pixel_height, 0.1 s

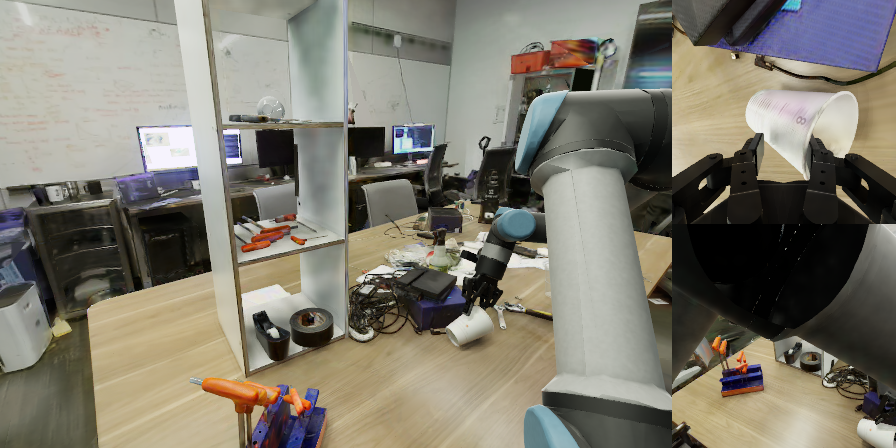R 382 514 809, -37 89 -27, 86 44 25, 37. Camera 613, 0 30 96, 100 1 0

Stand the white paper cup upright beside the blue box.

R471308110503501500491
